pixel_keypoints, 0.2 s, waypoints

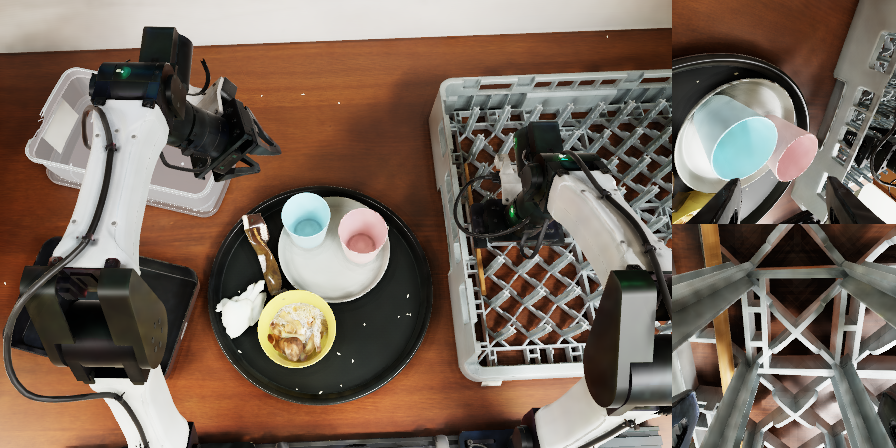R 270 21 900, -3 32 95, 100 -3 4, 89. L -104 -95 792, 61 19 77, 73 -50 -46, 42. Camera 902, 0 -36 -93

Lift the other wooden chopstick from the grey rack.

R689486521627521517694518521 L385360452476389435443420453
